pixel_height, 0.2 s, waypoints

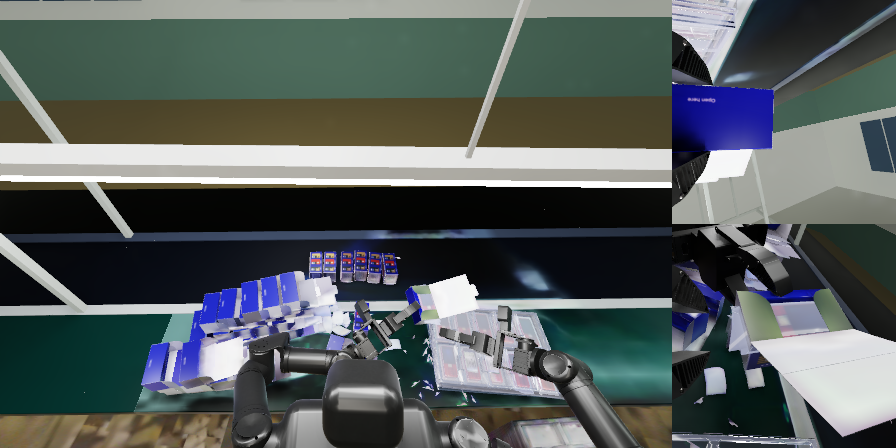R 360 966 430, -70 51 51, 65 75 14, 32. L 279 975 531, 81 5 59, 18 -97 -17, 55. Camera 1177, 0 72 70, 100 0 0

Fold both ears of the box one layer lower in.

R449336193494495529513 L416308208495500497494
